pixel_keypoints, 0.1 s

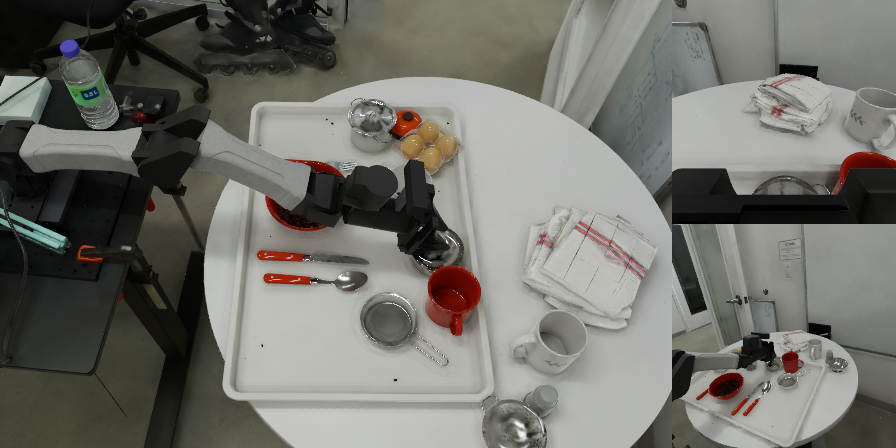R 190 25 1096, 95 16 25, 0 85 -53, 37. Camera 1030, 0 -52 -85

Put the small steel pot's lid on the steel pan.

R541509509600510512602546515
